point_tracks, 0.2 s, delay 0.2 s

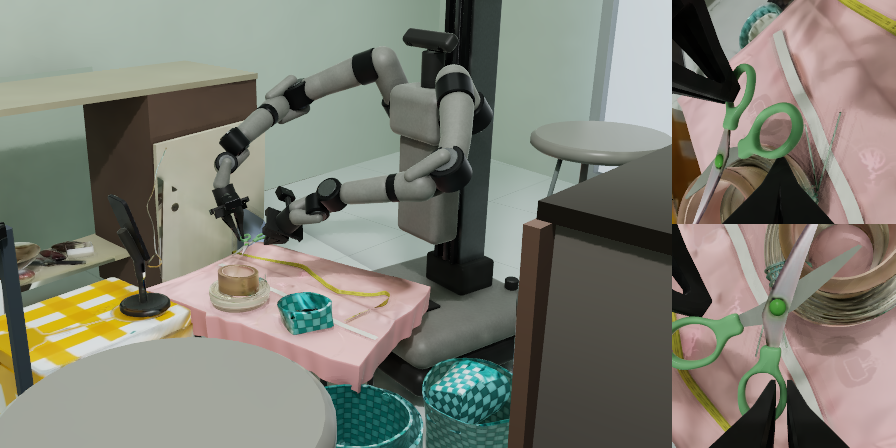R -247 31 1960, 34 94 5, -91 34 -23, 7. L -175 43 1925, -57 49 66, 82 30 49, 0. Camera 832, 0 -94 -34
0: (224.2, 192.3, 1.954)
1: (245.1, 234.4, 1.963)
2: (235.4, 237.9, 1.957)
10: (292.0, 217.4, 1.846)
11: (270.1, 242.0, 1.930)
12: (263.2, 239.7, 1.920)

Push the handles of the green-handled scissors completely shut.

0: (223.9, 192.3, 1.954)
1: (243.8, 234.8, 1.962)
2: (236.5, 237.5, 1.958)
10: (287.3, 214.4, 1.868)
11: (266.1, 238.5, 1.953)
12: (259.3, 236.1, 1.944)
